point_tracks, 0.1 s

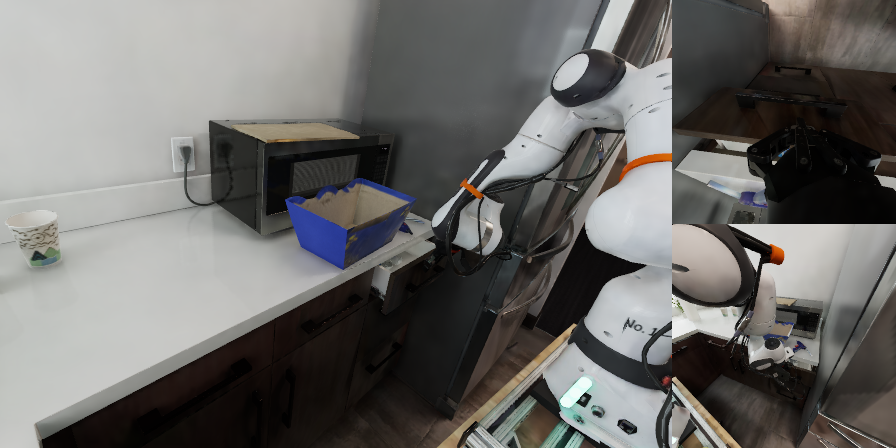R 306 150 1109, -33 65 68, -69 33 -65, 0. Camera 496, 13 -90 -43
0: (445.6, 246.6, 1.027)
1: (427.4, 266.9, 1.115)
2: (424.4, 269.3, 1.102)

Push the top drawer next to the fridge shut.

0: (433.6, 247.9, 1.065)
1: (414.1, 264.6, 1.156)
2: (411.0, 266.8, 1.143)
